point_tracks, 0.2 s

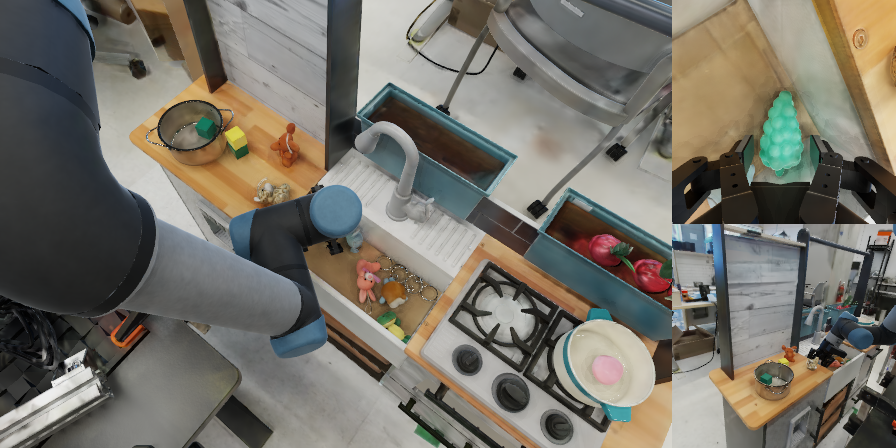R -25 -3 901, -9 6 99, -29 -96 3, 51. Camera 741, 1 -45 -89
0: (328.4, 218.5, 0.781)
1: (329.0, 238.7, 0.900)
2: (319.1, 206.3, 0.901)

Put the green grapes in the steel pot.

0: (328.3, 218.4, 0.782)
1: (326.1, 229.4, 0.901)
2: (321.8, 215.3, 0.901)
